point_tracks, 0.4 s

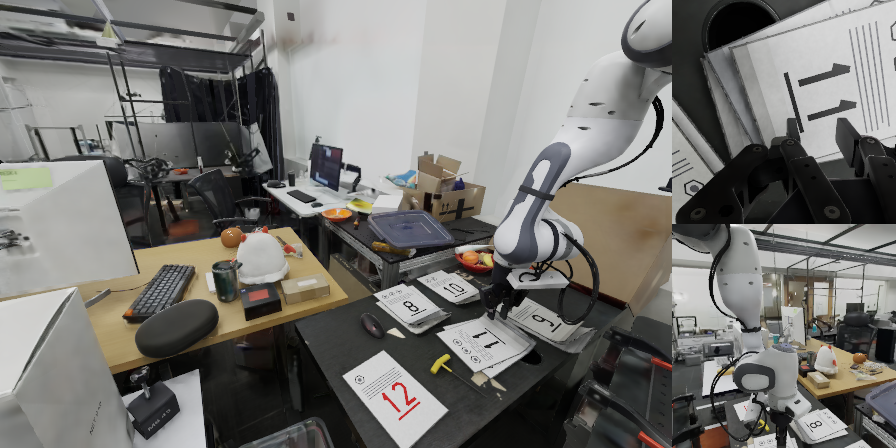R 469 264 786, -3 95 32, -99 0 -10, 35. Camera 615, 0 -93 -36
0: (506.9, 278.3, 0.747)
1: (505.9, 314.4, 0.789)
2: (488.2, 315.0, 0.783)

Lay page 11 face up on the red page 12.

0: (524.4, 273.6, 0.753)
1: (518.1, 308.0, 0.803)
2: (505.1, 311.1, 0.783)
